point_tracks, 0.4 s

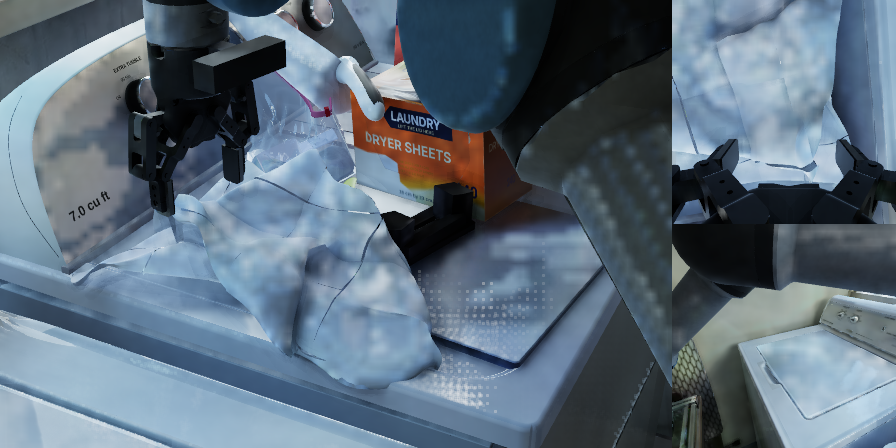R -132 -32 1032, 1 89 46, -64 36 -68, 85. Camera 567, 0 -88 -48
0: (191.2, 73.3, 0.976)
1: (238.0, 173.2, 1.067)
2: (159.5, 210.1, 0.996)

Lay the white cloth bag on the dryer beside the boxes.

0: (188.4, 39.8, 0.961)
1: (235.9, 143.7, 1.053)
2: (156.0, 179.2, 0.982)
